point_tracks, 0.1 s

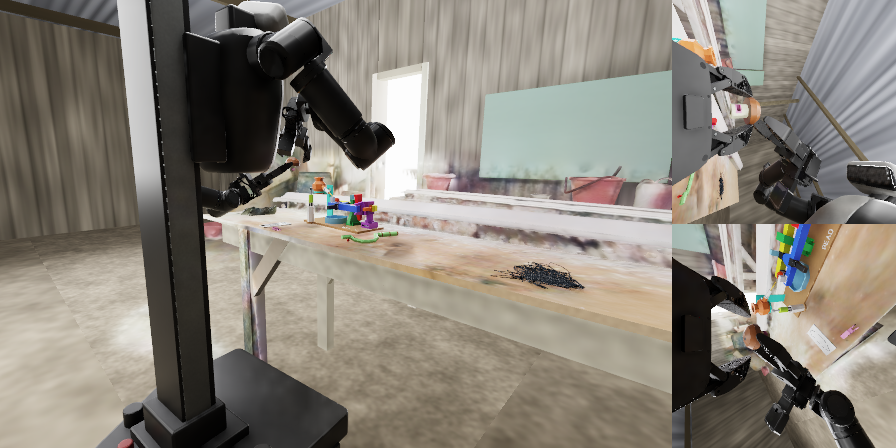R -165 -250 1308, -14 44 88, -97 -26 -3, 75. L -170 -238 1325, 86 -47 -19, -5 29 -95, 54. Camera 258, 0 -98 -18
0: (294.4, 138.5, 1.202)
1: (305.2, 162.5, 1.309)
2: (281.3, 155.9, 1.307)
10: (267.2, 178.1, 1.348)
11: (290.9, 164.2, 1.290)
12: (294.2, 161.9, 1.361)

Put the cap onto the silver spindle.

0: (294.1, 139.6, 1.206)
1: (304.8, 163.5, 1.314)
2: (281.0, 157.0, 1.311)
10: (267.3, 178.1, 1.349)
11: (291.2, 163.9, 1.298)
12: (293.9, 162.1, 1.354)
